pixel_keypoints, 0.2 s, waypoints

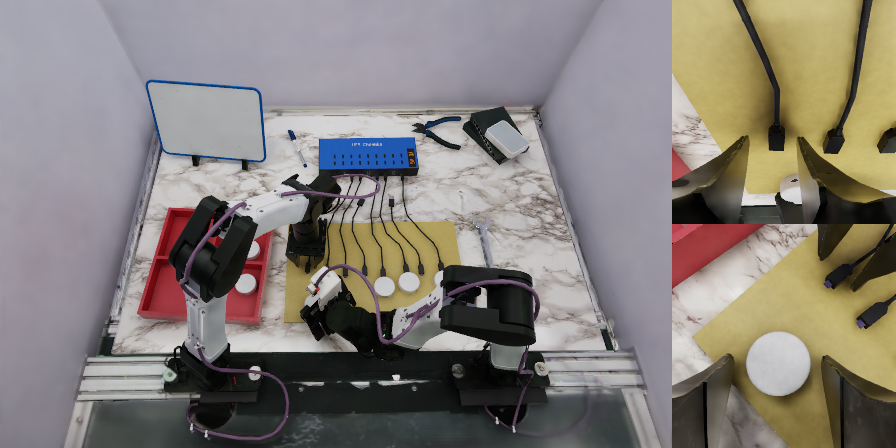R -45 184 966, -65 -34 68, 69 -63 34, 69. L -70 90 1026, 0 44 90, 100 6 -3, 36. Camera 962, 0 -49 -87

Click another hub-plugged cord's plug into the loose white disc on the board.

R515660499468638501493602499 L469525501483555501463554501
